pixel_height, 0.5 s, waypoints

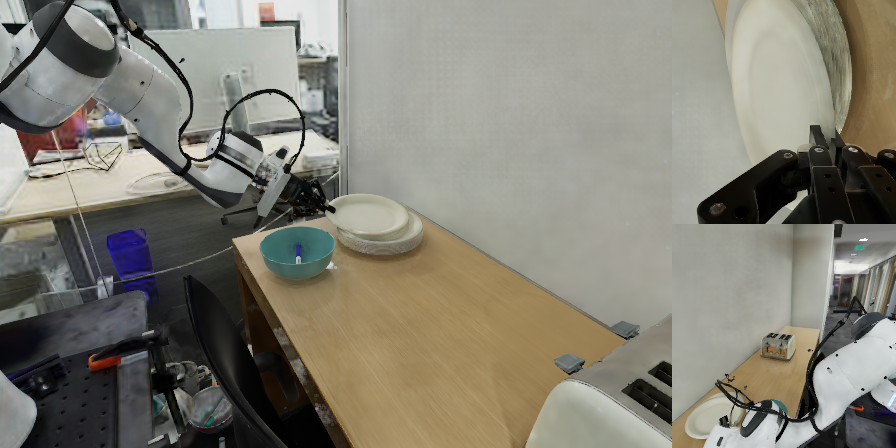R -22 450 960, 84 54 -1, -53 84 10, 7. Camera 514, -1 46 89, 100 1 0

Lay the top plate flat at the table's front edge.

R330202091493502495493
